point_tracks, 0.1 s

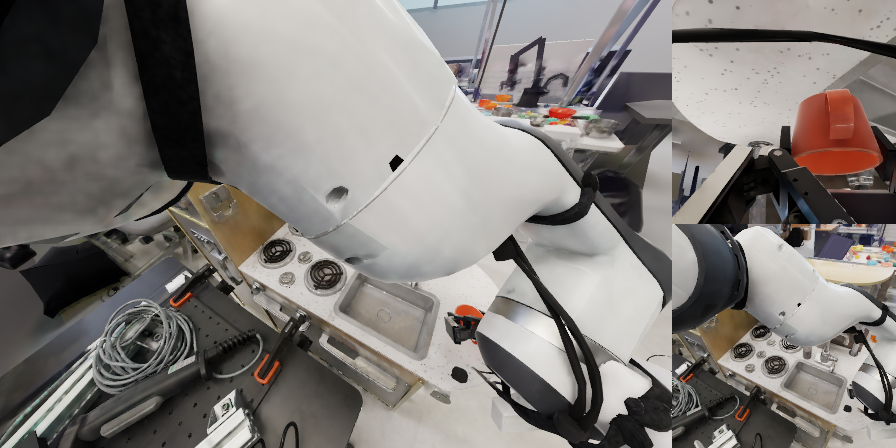R 283 205 466, 4 15 99, -100 8 3, 58. Camera 574, -7 -73 -68
0: (506.1, 338.4, 0.348)
1: (482.9, 316.2, 0.465)
2: (447.0, 318.4, 0.467)

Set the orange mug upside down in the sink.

0: (501.0, 336.5, 0.341)
1: (467.3, 313.4, 0.460)
2: (449.9, 315.0, 0.460)
